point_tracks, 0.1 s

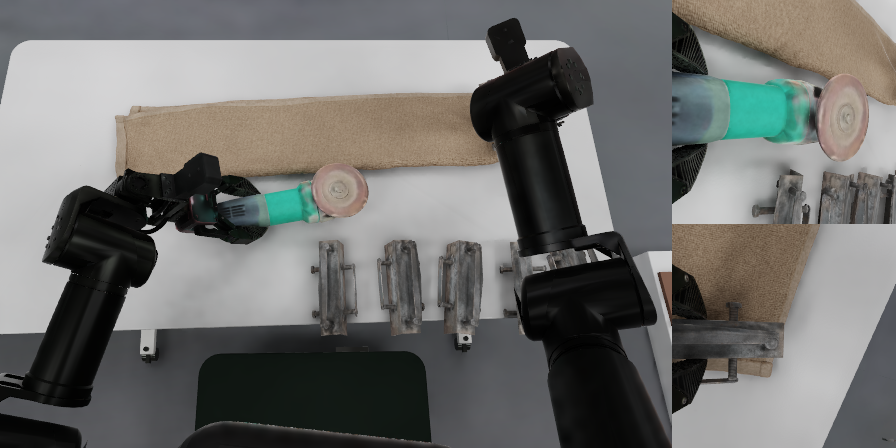R 321 -203 923, 13 -9 99, 93 -35 -16, 34. L -136 -20 880, 67 8 74, 22 93 -29, 59. Camera 858, 4 -31 -95
0: (517.3, 109.7, 0.804)
1: (488.5, 124.3, 0.927)
2: (516.2, 113.5, 0.918)
10: (205.3, 206.3, 0.792)
11: (266.0, 233.2, 0.868)
12: (258.7, 193.4, 0.892)

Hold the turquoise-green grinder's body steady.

0: (514.6, 107.8, 0.810)
1: (494.9, 119.1, 0.930)
2: (505.0, 115.4, 0.927)
10: (205.2, 206.3, 0.792)
11: (264.0, 222.6, 0.874)
12: (260.5, 203.7, 0.885)
